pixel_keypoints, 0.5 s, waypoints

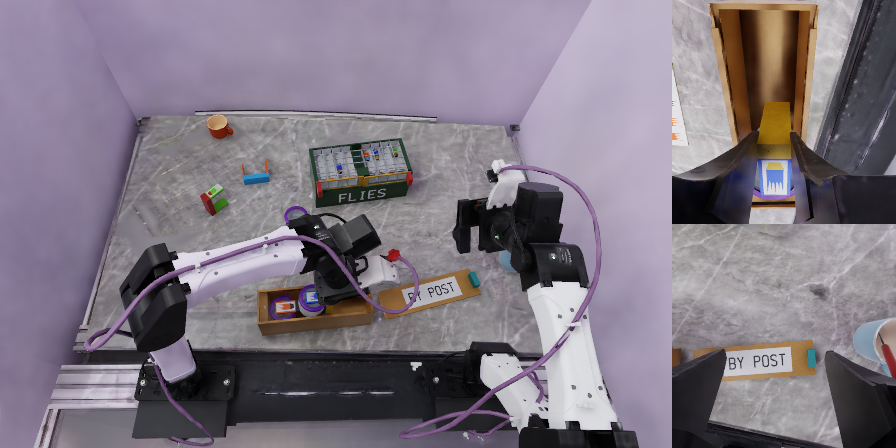R 283 9 844, -16 -32 93, 98 -15 12, 84. L -6 148 879, 27 48 83, 11 84 -52, 26. Camera 965, 2 -51 -86

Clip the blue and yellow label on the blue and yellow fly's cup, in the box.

R672541500614513500665501500 L484587549502620553501608537
